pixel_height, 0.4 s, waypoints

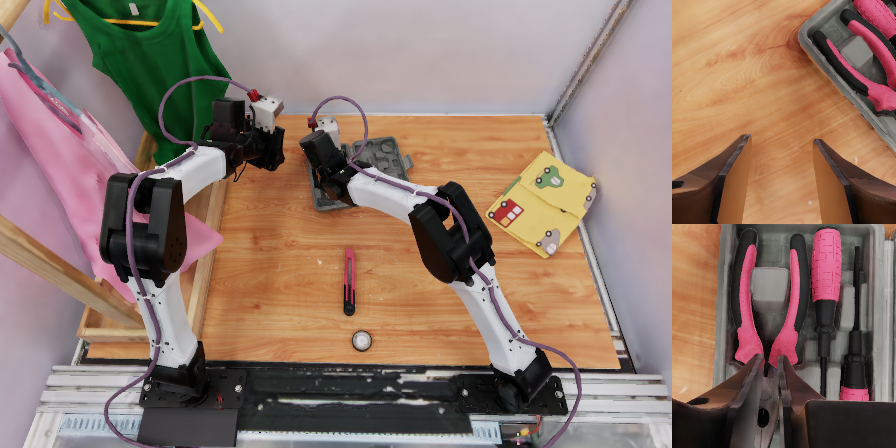R -41 800 621, -15 59 80, 98 -2 20, 12. L -163 749 642, 42 59 69, 86 -1 -51, 41. Camera 854, -2 86 51, 100 2 0

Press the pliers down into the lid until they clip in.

R324174050501501502499 L274153104500500500501
